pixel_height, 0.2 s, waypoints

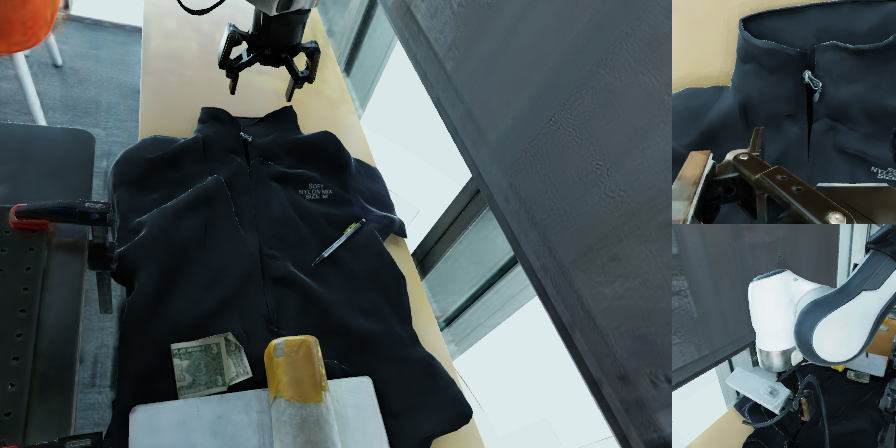R 25 453 645, -1 100 -1, 97 1 23, 88. Camera 589, 25 72 65, 95 -32 0

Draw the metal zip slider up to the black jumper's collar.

R262096133501499499500
